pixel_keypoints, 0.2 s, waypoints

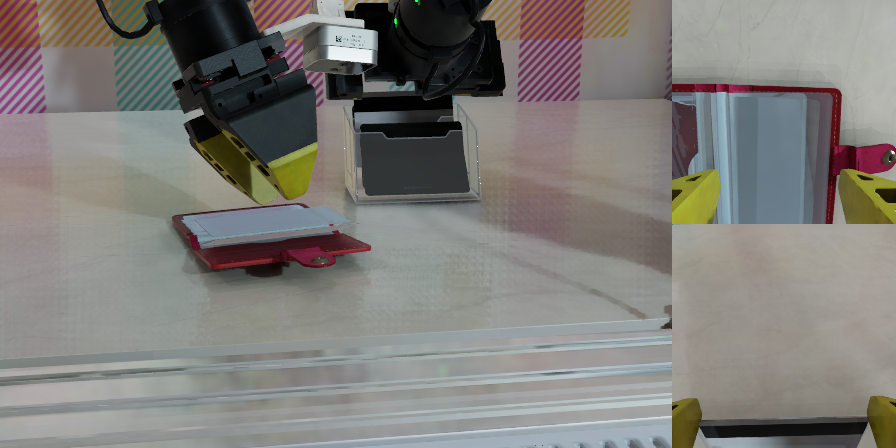R 58 -118 762, -10 21 97, 99 -3 11, 84. L -40 -26 592, 39 91 12, 35 -2 -94, 60. Camera 197, 0 -95 -30

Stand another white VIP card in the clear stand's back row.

R596212500510304500625300500 L367186500460434496423446503
